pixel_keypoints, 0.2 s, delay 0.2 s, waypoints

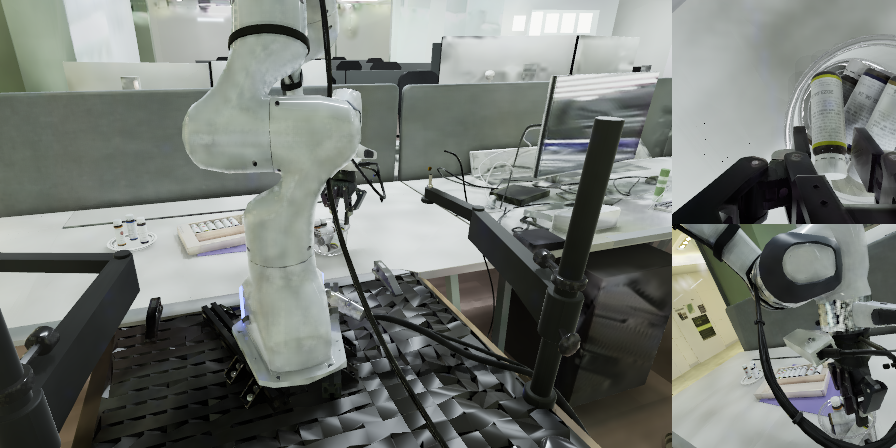R 14 -11 1170, -5 98 18, -92 -11 38, 26. Camera 525, 0 -93 -38

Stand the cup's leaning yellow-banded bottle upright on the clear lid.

R506437502513502504495499506
